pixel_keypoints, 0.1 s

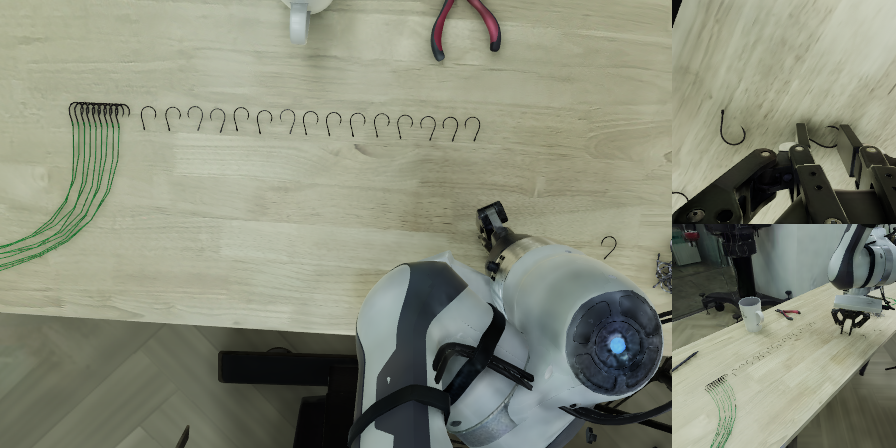R 191 30 748, 1 -14 99, -41 -90 -13, 28. Camera 751, -2 15 -99

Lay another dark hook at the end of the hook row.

R691550465664532469658509473
